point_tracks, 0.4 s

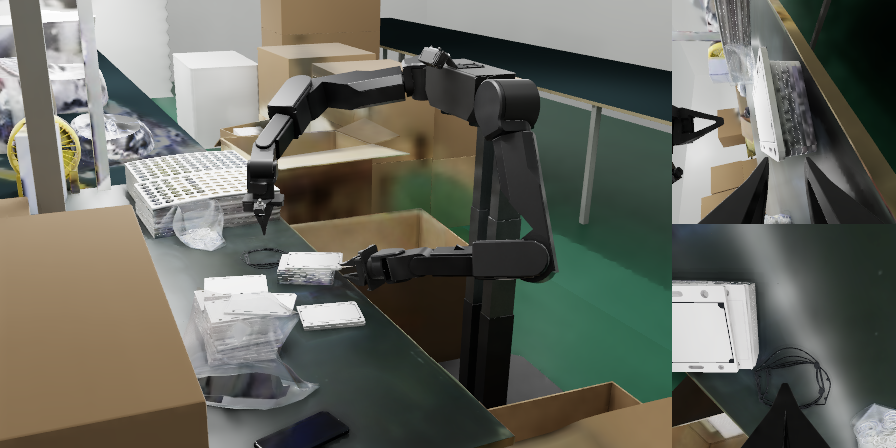R -187 17 2038, 0 94 33, -100 -1 3, 0. L 25 116 1985, -76 10 64, 25 96 15, 28. Camera 836, 0 -94 -34
0: (263.2, 186.3, 1.998)
1: (268.3, 230.4, 2.038)
2: (260.6, 230.3, 2.038)
10: (383.8, 266.7, 1.908)
11: (348.3, 278.6, 1.989)
12: (343.6, 260.9, 1.981)

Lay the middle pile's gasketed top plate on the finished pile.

10: (378.8, 265.4, 1.915)
11: (343.9, 277.4, 1.996)
12: (339.1, 259.4, 1.989)
